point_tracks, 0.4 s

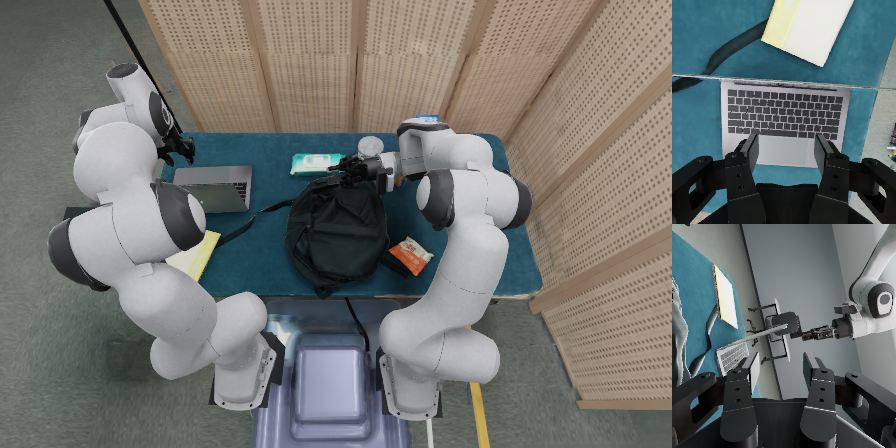R -11 -155 1119, -98 18 -8, -6 -65 -76, 40. L -482 -195 1076, 0 47 88, -99 9 -5, 50. Camera 1134, -1 -46 -89
0: (368.9, 169.6, 1.128)
1: (333.2, 182.7, 1.142)
2: (332.0, 168.6, 1.096)
10: (163.0, 133.9, 0.970)
11: (168.6, 161.8, 1.074)
12: (191.5, 159.9, 1.078)

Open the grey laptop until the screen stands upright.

0: (369.0, 169.6, 1.128)
1: (333.2, 182.6, 1.142)
2: (332.0, 168.5, 1.096)
10: (162.4, 133.2, 0.968)
11: (168.4, 161.2, 1.073)
12: (191.3, 159.2, 1.076)
